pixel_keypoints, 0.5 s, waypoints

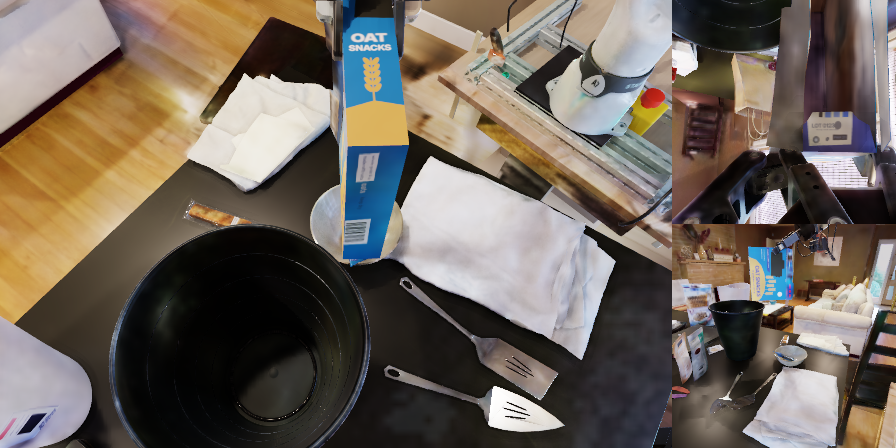R 24 -135 321, 0 99 15, 100 0 2, 40. Camera 737, 0 -46 -89

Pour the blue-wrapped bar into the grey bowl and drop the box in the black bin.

R482096409425322442503337427
